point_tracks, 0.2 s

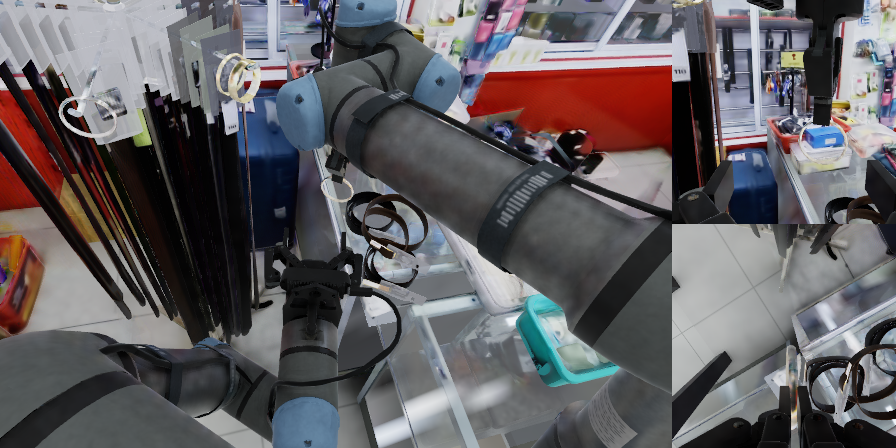R 5 -92 759, -12 60 79, 31 -73 61, 6. L -34 15 663, 0 -75 67, 99 8 8, 87. Camera 972, 12 -61 -79
0: (347.9, 123.8, 0.665)
1: (336.6, 179.6, 0.751)
2: (340.9, 170.5, 0.767)
10: (312.0, 296.4, 0.583)
11: (347.3, 235.4, 0.667)
12: (282.2, 230.6, 0.659)

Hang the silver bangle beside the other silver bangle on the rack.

0: (328.4, 143.2, 0.576)
1: (320.2, 202.9, 0.664)
2: (321.5, 193.9, 0.676)
10: (312.1, 296.3, 0.583)
11: (347.5, 235.2, 0.667)
12: (282.1, 230.5, 0.658)
